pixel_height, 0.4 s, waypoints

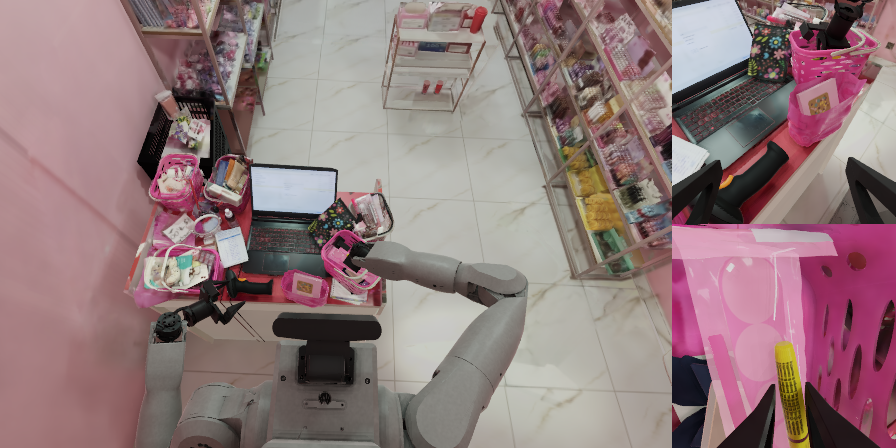R 106 1251 521, -3 95 30, 60 -22 77, 22. L -303 1079 327, 68 43 59, 65 0 -76, 89. Camera 1318, 2 88 48, 100 -2 0

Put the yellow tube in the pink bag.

R356259067499500499485 L234293240500500500500
